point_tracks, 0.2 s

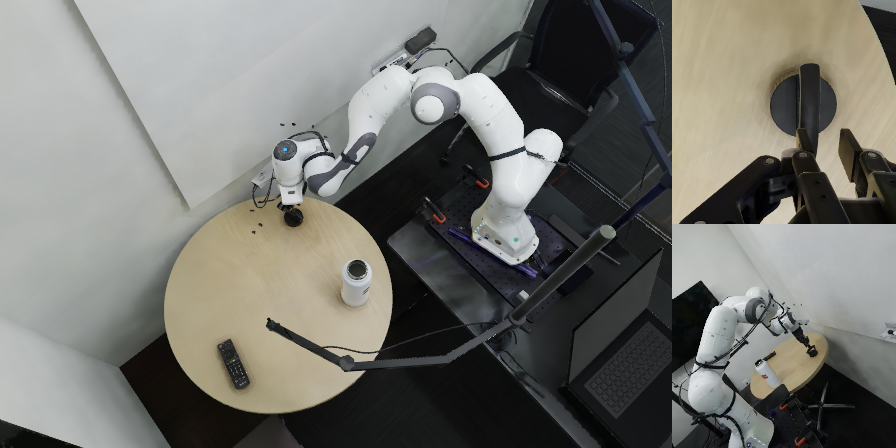R -143 -63 1703, 0 42 91, 61 -72 33, 26. Camera 1582, 0 -46 -89
0: (291.7, 188.9, 1.594)
1: (290.2, 210.5, 1.695)
2: (298.8, 201.1, 1.710)

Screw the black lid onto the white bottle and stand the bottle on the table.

0: (288.9, 188.4, 1.598)
1: (287.6, 211.0, 1.697)
2: (296.2, 201.8, 1.713)
